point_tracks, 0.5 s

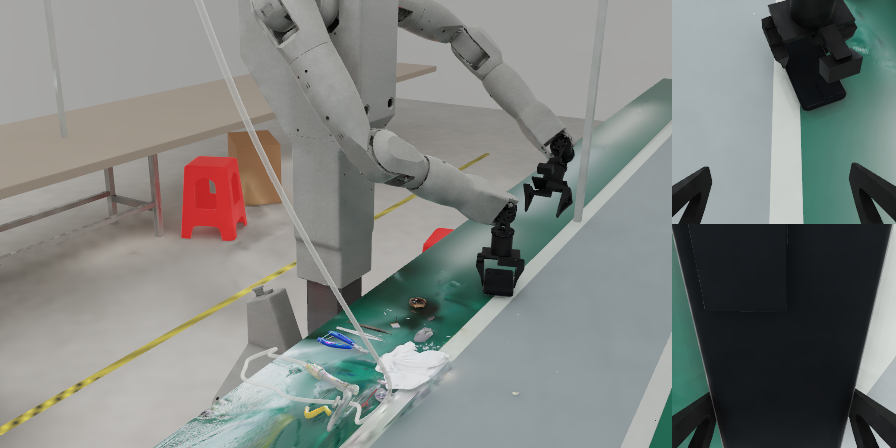R 451 162 2064, 0 94 33, 98 8 -20, 82. L 599 -39 2163, -38 87 -33, -84 -17 51, 89. Base. Camera 879, 0 -94 -34
0: (502.0, 242.0, 2.024)
1: (480.0, 280.8, 2.074)
2: (517.4, 284.2, 2.054)
10: (553.8, 175.5, 2.202)
11: (523.9, 207.5, 2.190)
12: (561.0, 213.7, 2.135)
base: (0.000, 0.000, 0.000)

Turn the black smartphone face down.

0: (502.4, 241.2, 2.025)
1: (479.1, 280.0, 2.076)
2: (519.6, 283.4, 2.054)
10: (553.8, 175.5, 2.202)
11: (523.8, 207.4, 2.191)
12: (561.1, 213.7, 2.135)
base: (0.000, 0.000, -0.001)
